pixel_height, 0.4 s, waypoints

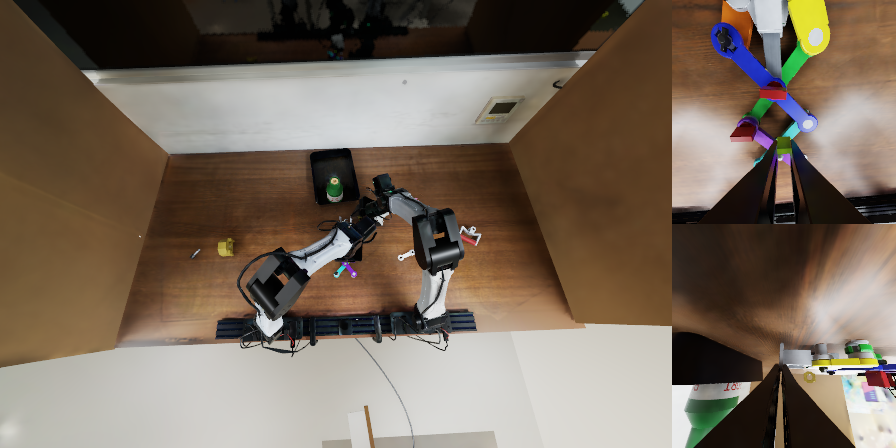R 61 872 376, -66 75 2, -3 0 -100, 4. L 31 861 209, 2 100 2, 100 -2 -5, 13. Camera 910, -1 93 37, 100 1 0

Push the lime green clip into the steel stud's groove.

R354216037500500500496 L346260046500498500487
